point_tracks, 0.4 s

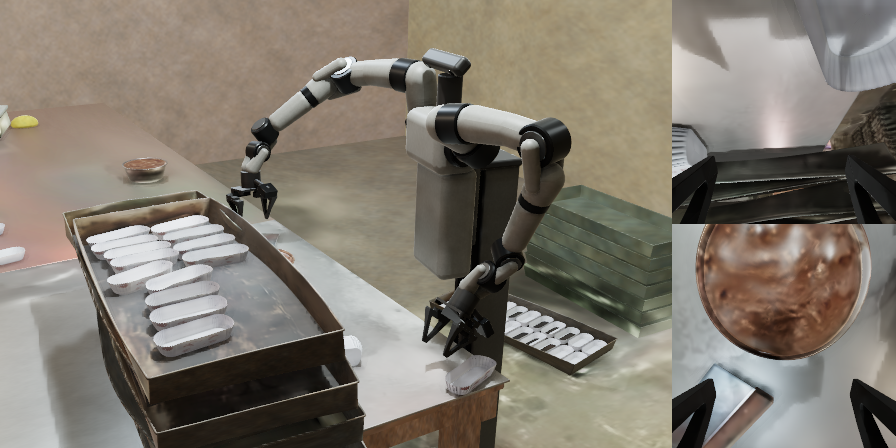R -238 -19 2202, 3 97 23, -80 16 -58, 86. L 223 266 1687, -54 84 -3, 44 25 -86, 81. Camera 914, 0 -94 -34
0: (250.8, 176.3, 2.175)
1: (268.9, 214.6, 2.233)
2: (237.1, 220.4, 2.171)
10: (465.9, 298.4, 1.691)
11: (450.0, 353.5, 1.644)
12: (424.7, 336.0, 1.731)

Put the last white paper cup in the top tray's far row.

0: (248.5, 182.8, 2.214)
1: (268.4, 220.3, 2.266)
2: (234.7, 226.0, 2.216)
10: (485.2, 290.7, 1.707)
11: (478.6, 346.9, 1.655)
12: (444.5, 331.2, 1.731)
